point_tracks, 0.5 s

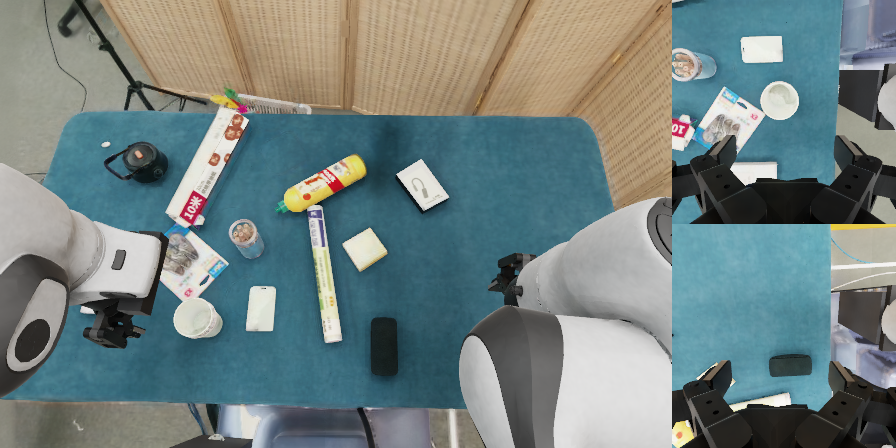R 227 135 546, -1 38 92, -9 92 -38, 85. L -278 109 569, 0 40 91, -6 91 -40, 85. Camera 865, 0 -37 -93
0: (541.0, 304.3, 0.435)
1: (496.1, 283.9, 0.566)
2: (500.9, 360.2, 0.526)
10: (99.2, 275.2, 0.459)
11: (135.5, 335.8, 0.548)
12: (154.0, 264.3, 0.590)

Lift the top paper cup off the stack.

10: (127.5, 289.7, 0.520)
11: (161.8, 322.0, 0.622)
12: (167.2, 291.3, 0.640)
